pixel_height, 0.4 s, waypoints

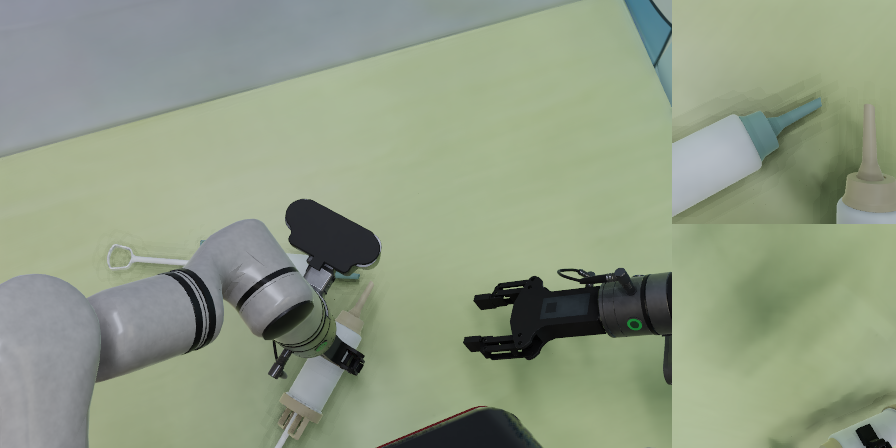R 159 895 150, -77 63 1, -30 -34 -89, 48. L -4 957 126, 17 99 -3, 85 -16 -51, 42. Camera 1007, 0 96 28, 100 0 0

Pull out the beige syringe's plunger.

R484322113500500500501 L336354037507509533458
